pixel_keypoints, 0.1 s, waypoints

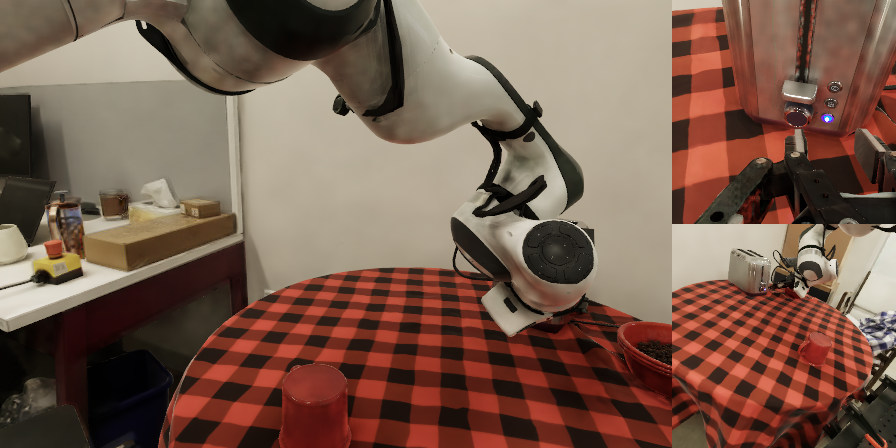R 365 152 705, 38 35 86, 89 10 -44, 41. Camera 384, 1 -97 -24

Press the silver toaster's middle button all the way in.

R687581440650595464714611441
